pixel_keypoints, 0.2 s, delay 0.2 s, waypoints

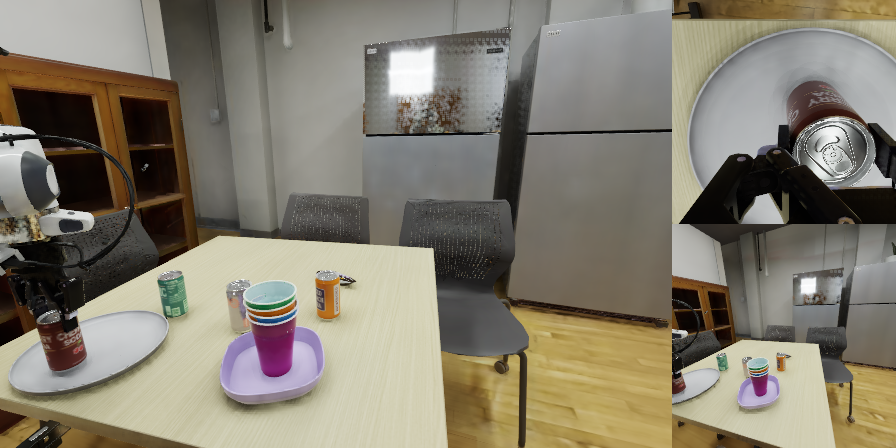R -512 184 603, 2 96 27, -97 -4 23, 59. Camera 420, -3 -96 -26

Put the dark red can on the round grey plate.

R207562502232654509216651494
